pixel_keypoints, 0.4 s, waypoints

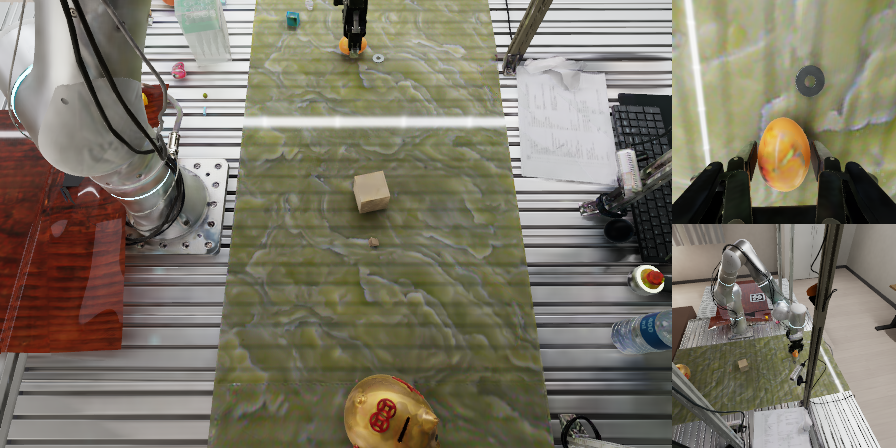R 42 -433 1032, 1 36 93, 4 93 -36, 47. Camera 830, 0 -36 -93

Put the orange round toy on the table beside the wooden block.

R521168468518225465519238479
